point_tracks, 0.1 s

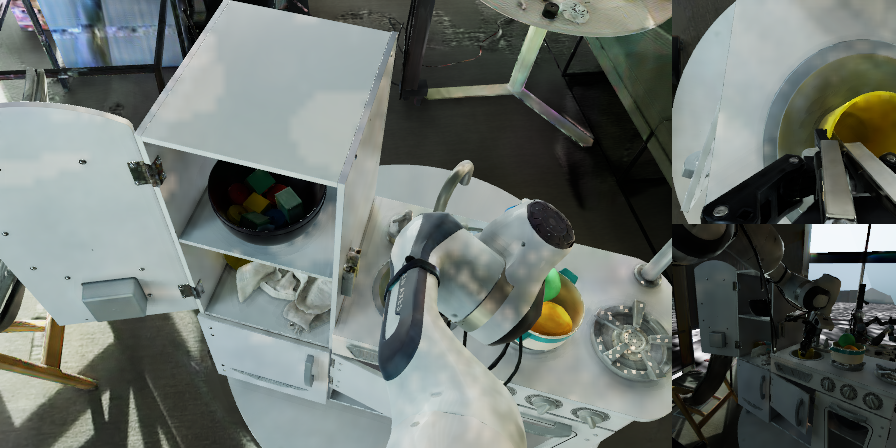R 141 143 949, -31 43 85, 12 -87 48, 4. Camera 869, 3 -57 -82
0: (455.3, 285.1, 0.848)
1: (419.6, 315.9, 0.944)
2: (420.3, 302.6, 0.955)

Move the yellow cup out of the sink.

0: (456.9, 281.8, 0.836)
1: (420.8, 312.4, 0.933)
2: (421.4, 300.9, 0.943)
